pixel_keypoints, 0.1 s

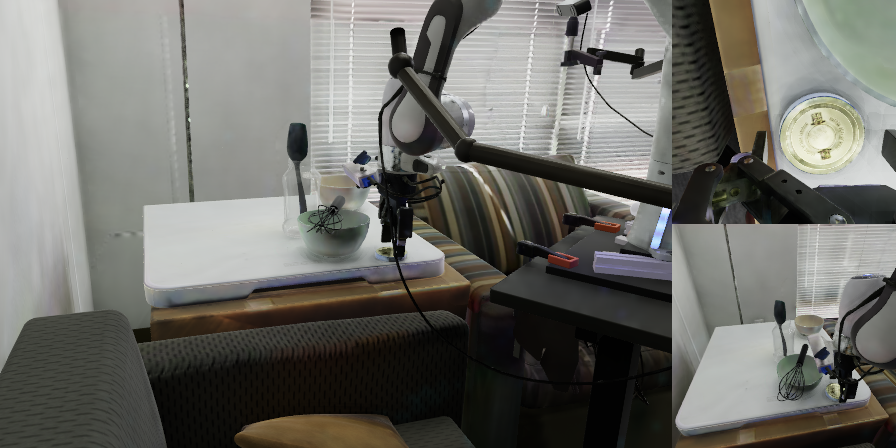R 114 52 1201, -5 96 27, -19 -28 94, 88. Camera 405, 1 -96 -28

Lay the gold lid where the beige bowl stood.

R559458502559552518550535486
